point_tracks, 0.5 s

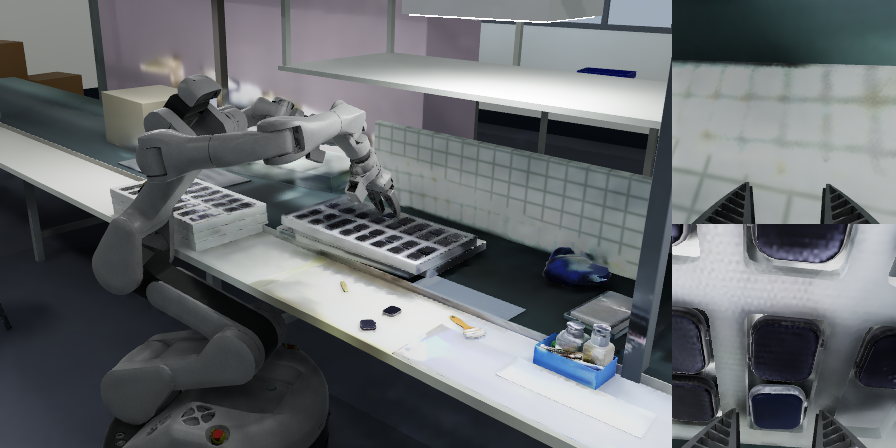R 159 -41 2109, 38 60 71, -77 -22 60, 47. L 103 -231 2329, 83 32 46, -45 -11 89, 43. Camera 810, 0 -94 -34
0: (375.7, 184.5, 2.025)
1: (398.5, 212.6, 2.089)
2: (380.2, 207.9, 2.129)
10: (337.1, 140.2, 2.274)
11: (362.6, 153.7, 2.357)
12: (371.9, 154.2, 2.301)

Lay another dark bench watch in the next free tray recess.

0: (363.4, 159.0, 1.956)
1: (387.5, 188.9, 2.020)
2: (368.4, 184.4, 2.061)
